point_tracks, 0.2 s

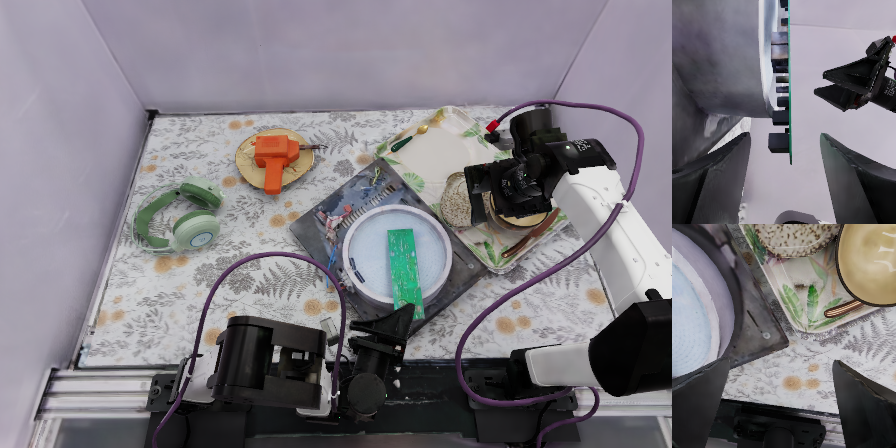R 306 -19 780, -4 12 99, 99 -15 6, 84. L 130 170 768, 31 -81 50, -9 -55 -83, 56. Camera 847, -2 -51 -86
0: (527.5, 203.6, 0.661)
1: (469.4, 218.3, 0.777)
2: (521.7, 210.4, 0.784)
10: (389.3, 377.6, 0.708)
11: (406.3, 306.5, 0.736)
12: (404.1, 321.3, 0.800)

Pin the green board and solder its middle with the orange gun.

0: (527.5, 203.6, 0.662)
1: (469.3, 218.4, 0.777)
2: (521.8, 210.4, 0.784)
10: (389.3, 377.6, 0.708)
11: (406.6, 304.0, 0.727)
12: (403.8, 323.4, 0.809)
